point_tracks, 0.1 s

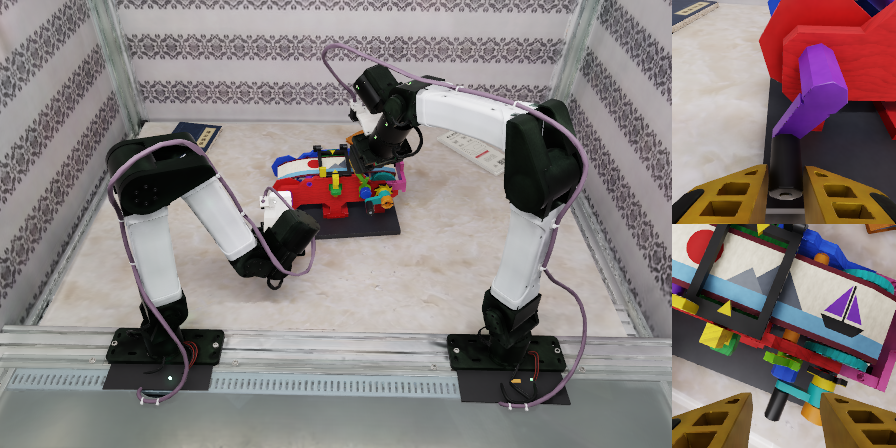R 68 -120 1067, -22 33 92, 90 -31 32, 34. L -117 5 1114, -5 -37 93, 100 -6 3, 15. Camera 820, 0 -73 -69
0: (388.3, 136.2, 0.957)
1: (358.0, 168.3, 1.059)
2: (381.7, 161.1, 1.076)
10: (277.7, 250.2, 1.003)
11: (288.9, 225.7, 1.115)
12: (272.1, 226.7, 1.114)

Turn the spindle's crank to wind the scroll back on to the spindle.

0: (388.4, 136.3, 0.957)
1: (358.0, 168.3, 1.058)
2: (381.6, 161.0, 1.076)
10: (285.2, 250.7, 1.004)
11: (298.5, 227.0, 1.115)
12: (284.1, 227.6, 1.116)
